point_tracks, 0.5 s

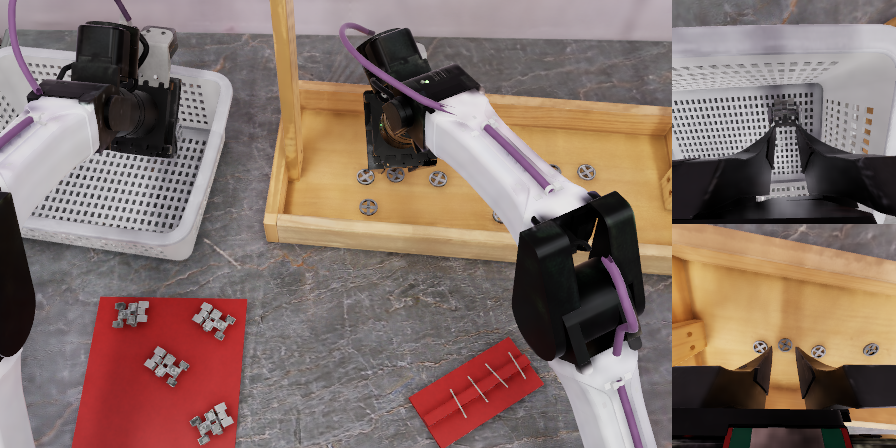R 81 -87 959, -3 0 100, 100 -7 3, 36. L -240 -110 952, 11 -11 99, 99 14 -10, 31. Camera 841, 0 -47 -88
0: (406.5, 152.2, 0.839)
1: (375.0, 162.2, 0.958)
2: (415.5, 159.5, 0.960)
10: (123.9, 142.9, 0.834)
11: (178.1, 145.5, 0.950)
12: (142.2, 140.8, 0.955)

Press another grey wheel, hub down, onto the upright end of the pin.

0: (406.5, 152.2, 0.839)
1: (374.8, 162.2, 0.958)
2: (415.7, 159.5, 0.960)
10: (124.6, 158.3, 0.857)
11: (165.3, 161.7, 0.976)
12: (151.5, 159.8, 0.977)
